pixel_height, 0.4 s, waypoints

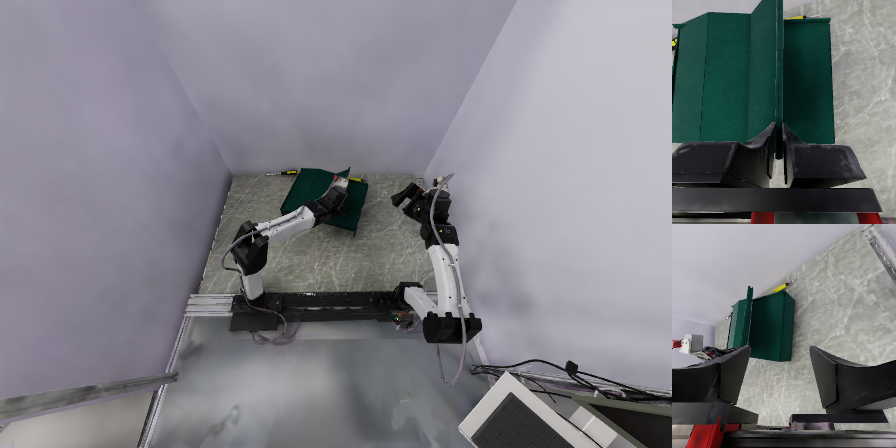R 274 652 487, -9 42 90, 83 54 -16, 87. L 21 777 556, 21 57 79, 96 4 -28, 9. Camera 965, 2 86 51, 100 -3 0

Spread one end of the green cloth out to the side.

R403202313 L331192268503487496491
